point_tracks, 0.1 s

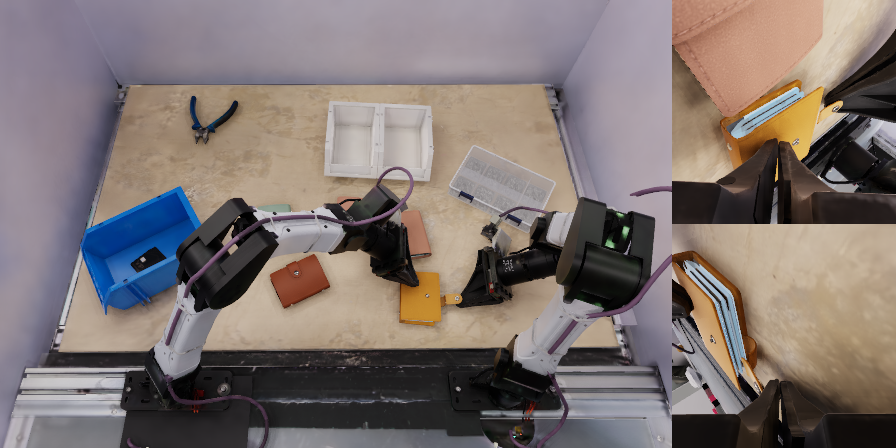R 259 153 995, -78 30 56, 63 41 66, 0. L 156 111 993, 69 39 61, 72 -30 -62, 0. Camera 959, 0 -48 -88
0: (520.6, 285.7, 0.928)
1: (460.4, 297.5, 0.989)
2: (464.9, 300.5, 1.002)
10: (374.8, 257.8, 0.919)
11: (416.4, 277.3, 0.986)
12: (408.4, 279.5, 0.999)

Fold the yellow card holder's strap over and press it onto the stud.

0: (514.9, 282.2, 0.918)
1: (454.1, 292.3, 0.980)
2: (458.7, 295.4, 0.993)
10: (374.7, 259.3, 0.921)
11: (415.2, 278.3, 0.991)
12: (407.1, 280.5, 1.003)
